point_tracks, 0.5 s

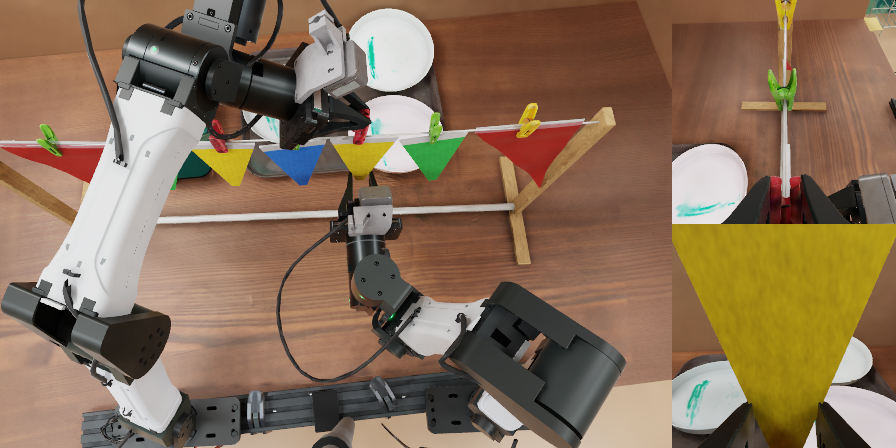R 38 -67 717, -5 -95 30, 100 -5 3, 28. L 27 -129 563, 86 13 49, 5 94 -34, 14. Camera 853, 0 -32 -95
0: (366.3, 257.0, 0.681)
1: (344.9, 180.7, 0.716)
2: (376.7, 179.3, 0.717)
10: (264.5, 88.3, 0.504)
11: (359.5, 128.4, 0.558)
12: (357.6, 103.5, 0.569)

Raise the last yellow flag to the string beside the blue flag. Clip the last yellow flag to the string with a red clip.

0: (366.3, 257.1, 0.681)
1: (349.8, 180.5, 0.716)
2: (371.7, 179.5, 0.717)
10: (263.9, 89.3, 0.499)
11: (359.4, 123.7, 0.555)
12: (358.3, 108.9, 0.562)
